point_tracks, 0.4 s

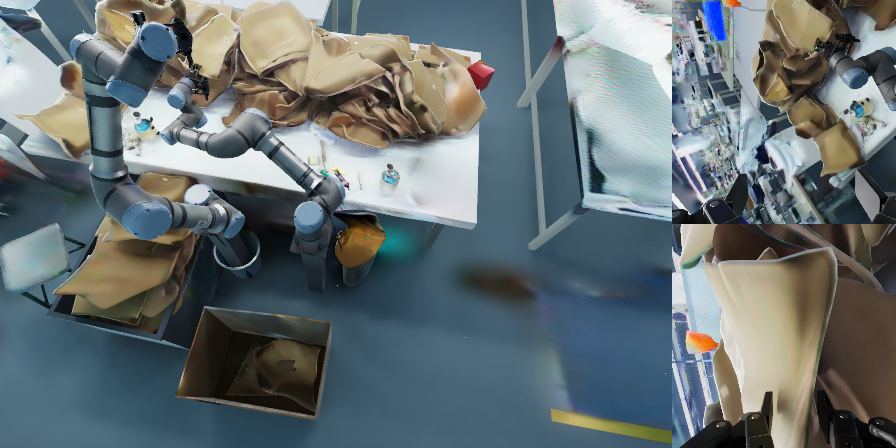R -678 -762 1753, 7 -71 70, -15 68 72, 40. L -542 -513 1000, -52 -38 77, 13 85 51, 88. Camera 2162, 1 -45 -89
0: (191.3, 81.3, 1.669)
1: (199.1, 64.8, 1.732)
2: (200.6, 76.7, 1.774)
10: (149.7, 42.7, 0.908)
11: (152.7, 63.8, 1.028)
12: (137.1, 21.7, 0.973)

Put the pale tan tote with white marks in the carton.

0: (190.4, 77.6, 1.653)
1: (198.8, 65.2, 1.729)
2: (199.3, 69.2, 1.744)
10: (149.7, 42.7, 0.908)
11: (152.7, 63.9, 1.028)
12: (137.2, 21.7, 0.973)
